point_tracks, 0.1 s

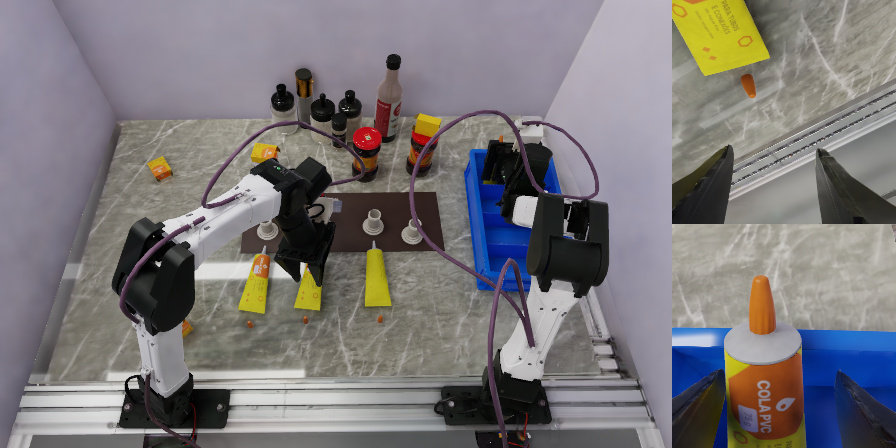R 391 -155 1118, 5 -66 75, 100 3 -4, 60. L -53 100 929, 28 62 73, 89 12 -44, 48. Camera 957, 0 -53 -85
0: (513.5, 188.9, 1.027)
1: (484.4, 158.0, 1.119)
2: (518.7, 158.8, 1.116)
10: (287.5, 238.4, 0.841)
11: (324.4, 278.0, 0.914)
12: (294.3, 272.1, 0.944)

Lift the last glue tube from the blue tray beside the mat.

0: (511.3, 190.9, 1.030)
1: (482.6, 159.6, 1.121)
2: (516.4, 160.8, 1.119)
10: (286.7, 237.3, 0.839)
11: (324.6, 278.2, 0.908)
12: (295.1, 272.0, 0.941)
